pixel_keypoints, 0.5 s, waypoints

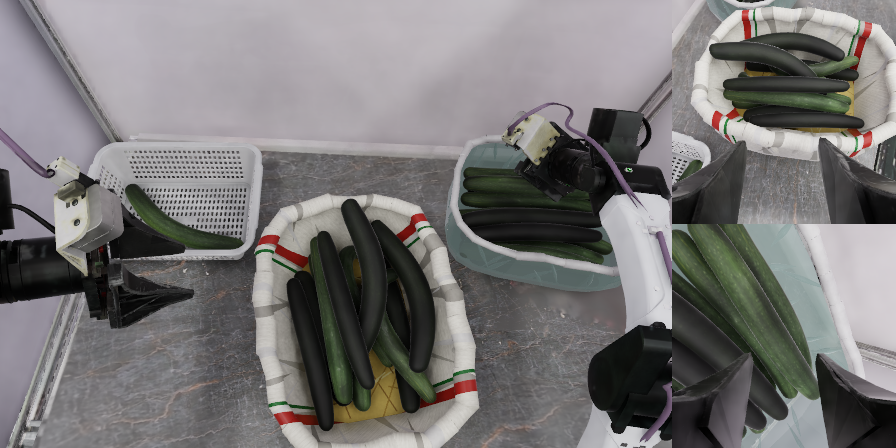R 384 -103 851, -17 -29 94, 55 -82 -15, 48. L -174 48 514, 90 -10 43, 32 82 -48, 53. Camera 888, 1 -49 -87

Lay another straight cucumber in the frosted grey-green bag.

R746439420693437435728396429 L219590500349609500339524500
